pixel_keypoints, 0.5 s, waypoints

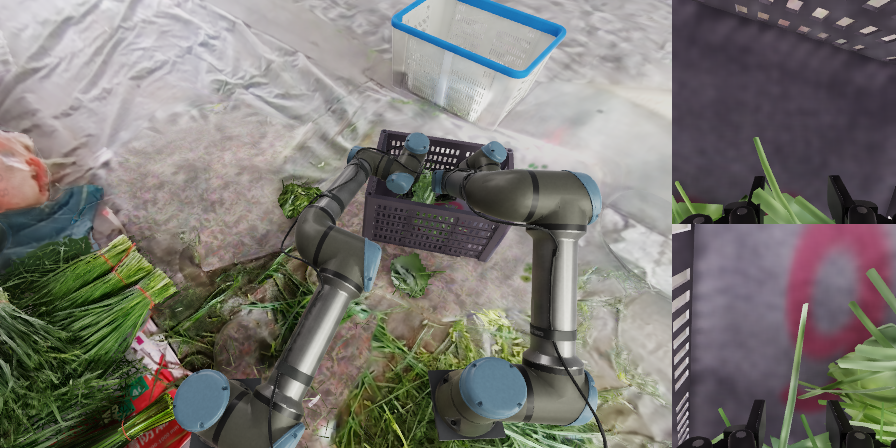R 393 -118 1473, -39 39 83, 3 91 -41, 44. L 263 -121 1452, 1 42 91, -4 -91 42, 44. Camera 1237, -1 -56 -83

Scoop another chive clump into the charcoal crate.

R617436510596450507598467510 L573433508567449506568466509
